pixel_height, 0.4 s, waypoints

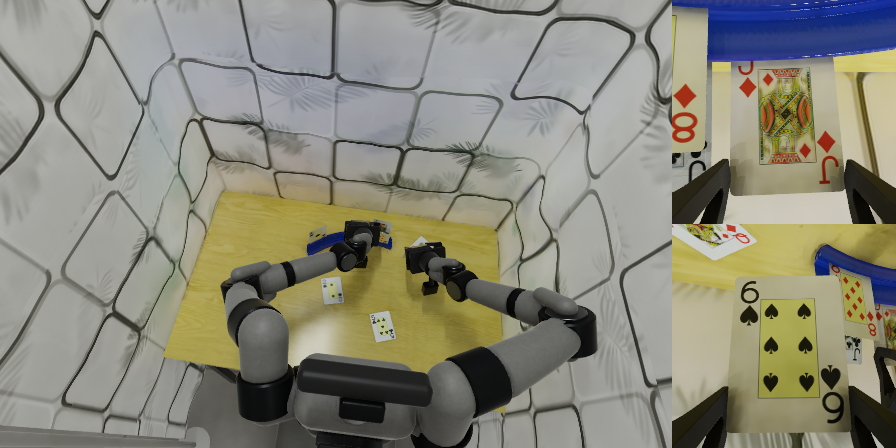R 269 1056 522, -15 65 75, -98 2 -22, 62. L 106 1101 626, -2 61 79, -100 -5 2, 62. Camera 1210, 2 87 50, 100 -3 0

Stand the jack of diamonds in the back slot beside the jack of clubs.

R417248154500500500494 L360225107499500500515
